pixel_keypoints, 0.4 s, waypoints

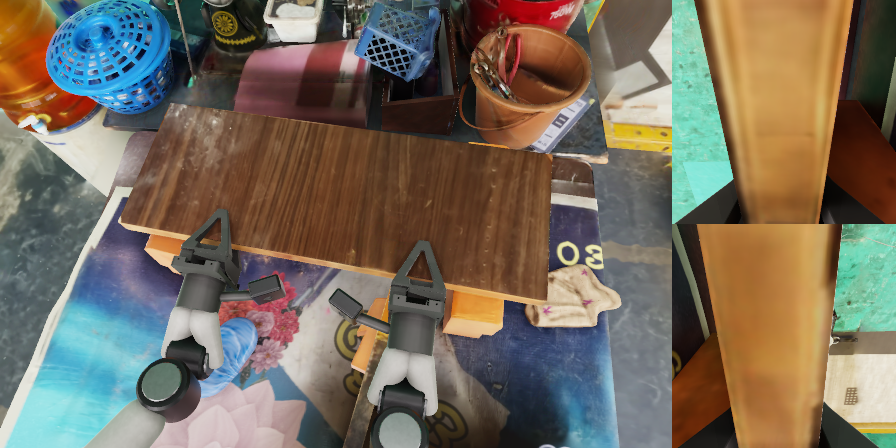R 116 39 636, 19 -90 39, -8 -41 -91, 27. L -161 -4 681, 18 -90 39, 8 41 91, 27. Camera 727, -8 -40 -91

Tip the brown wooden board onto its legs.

R575676502587547483588540521 L368618499394502480390493516
